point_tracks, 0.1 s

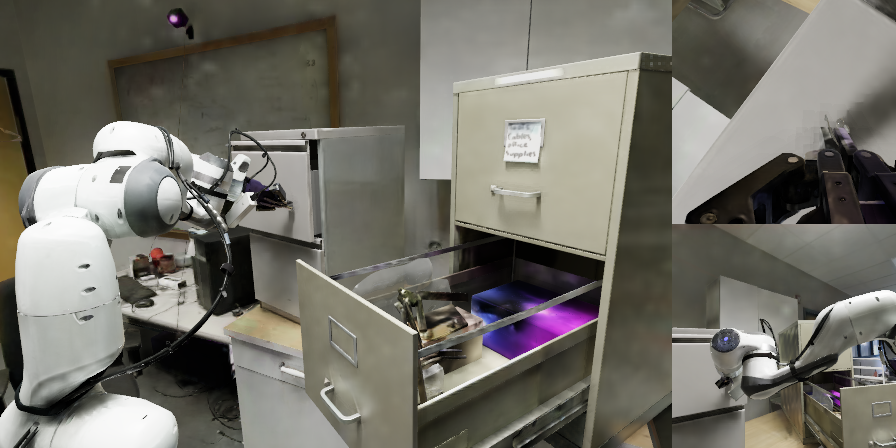R -141 -57 1178, 78 27 56, -62 44 65, 2. Camera 674, -4 -97 -23
0: (253.6, 192.6, 1.111)
1: (291.3, 203.5, 1.171)
2: (287.4, 206.9, 1.185)

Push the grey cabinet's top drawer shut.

0: (263.2, 188.1, 1.142)
1: (299.5, 197.5, 1.203)
2: (295.7, 201.0, 1.217)
